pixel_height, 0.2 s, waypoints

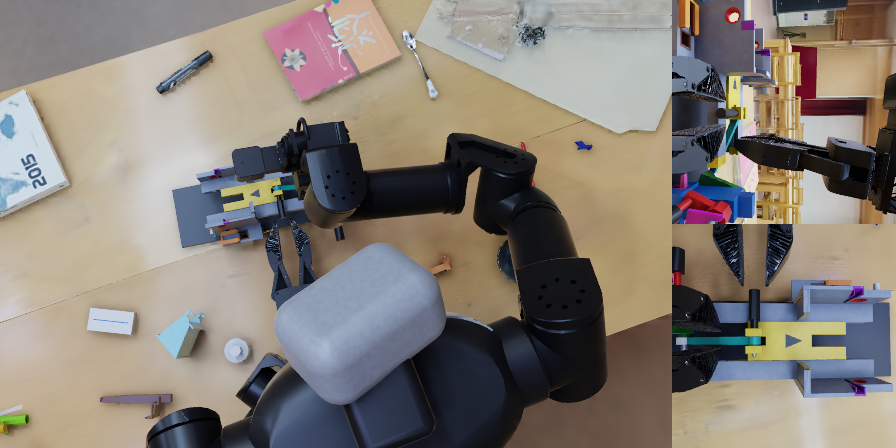R -67 1307 287, -16 99 -3, -20 0 98, 15. L -95 1315 210, -20 -1 98, 98 0 20, 22. Camera 1403, 0 99 16, 100 0 0

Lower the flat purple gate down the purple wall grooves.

R300184095500500500499 L278225116509508509503
